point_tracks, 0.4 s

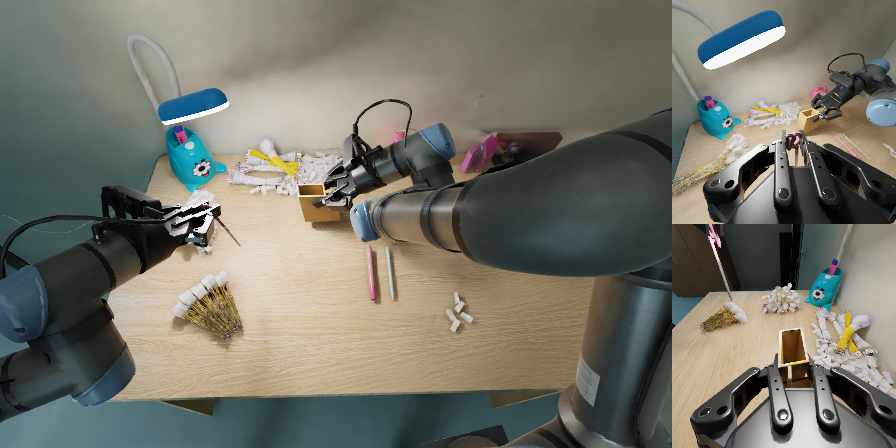R -41 -66 834, -81 31 50, 2 -84 54, 39. L -233 -26 644, 42 -40 81, 90 30 -31, 22. Camera 775, 1 -54 -84
0: (361.2, 177.7, 0.773)
1: (318.2, 206.6, 0.818)
2: (319.3, 186.7, 0.850)
10: (154.2, 238.3, 0.546)
11: (218.1, 213.1, 0.637)
12: (200.3, 206.5, 0.650)

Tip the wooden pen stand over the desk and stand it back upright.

0: (363.4, 186.7, 0.800)
1: (319.7, 205.8, 0.849)
2: (320.0, 199.2, 0.860)
10: (154.1, 238.4, 0.546)
11: (213.4, 211.4, 0.641)
12: (204.8, 208.3, 0.647)
